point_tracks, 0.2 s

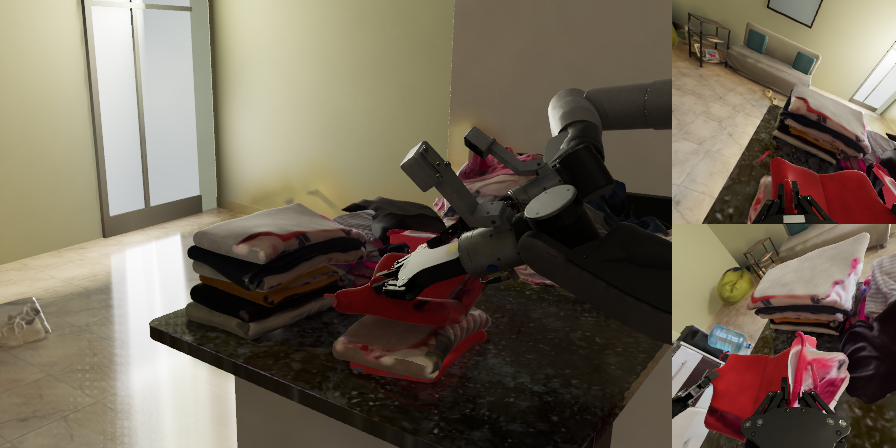R 157 32 1063, -89 45 9, 22 26 94, 10. L 63 78 899, -72 30 63, 40 -56 72, 10. Camera 443, 0 -97 -26
0: (503.6, 209.8, 1.053)
1: (434.1, 241.9, 1.049)
2: (435.7, 246.3, 1.077)
10: (457.4, 258.7, 0.823)
11: (387.1, 275.2, 0.910)
12: (379.2, 289.5, 0.888)

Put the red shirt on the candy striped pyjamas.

0: (509.0, 231.7, 1.055)
1: (440.3, 264.8, 1.055)
2: (441.1, 267.5, 1.073)
10: (464.8, 285.9, 0.824)
11: (393.1, 303.0, 0.907)
12: (388.0, 312.8, 0.893)
